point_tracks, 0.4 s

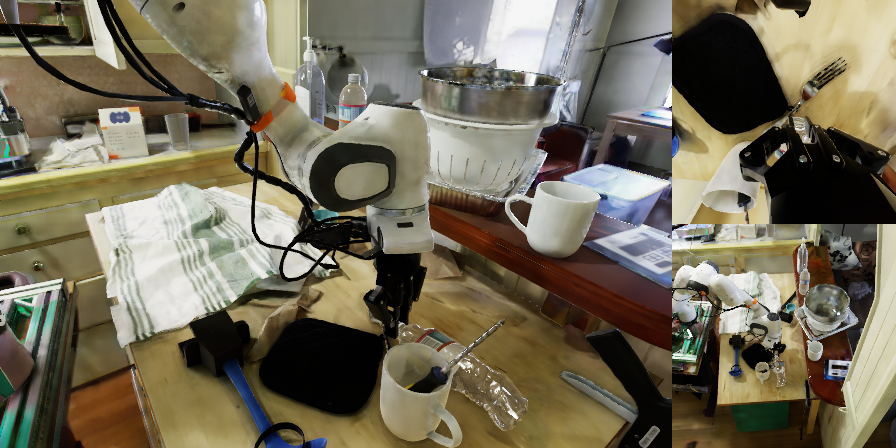R 98 164 638, 5 92 38, 68 -31 66, 25. Camera 467, 4 -89 -46
0: (397.1, 259.8, 0.592)
1: (388.4, 332.4, 0.623)
2: (404.4, 319.1, 0.653)

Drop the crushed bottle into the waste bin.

0: (397.8, 251.5, 0.587)
1: (393.6, 321.4, 0.627)
2: (400.8, 315.6, 0.640)
